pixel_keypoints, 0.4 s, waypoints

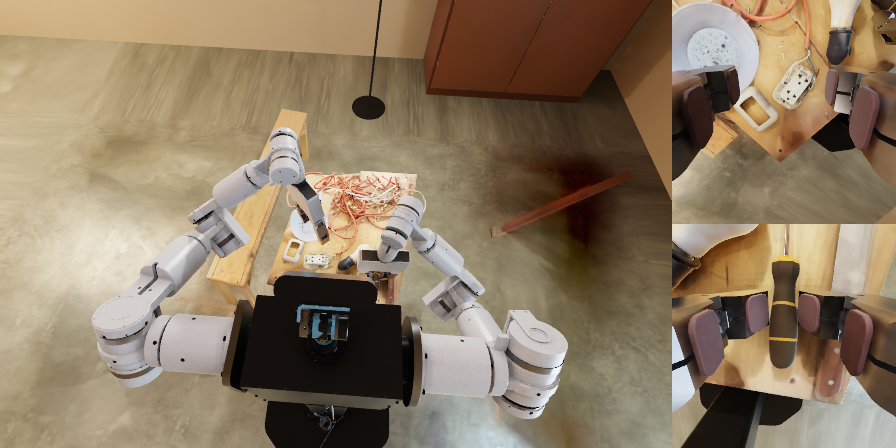R 145 192 1348, 0 34 94, 100 6 -2, 26. L -73 20 1269, 12 51 85, 54 68 -48, 101. Camera 1273, 1 -50 -86

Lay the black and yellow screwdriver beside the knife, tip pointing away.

R542565499530575500548577499 L473481500488525502472492498
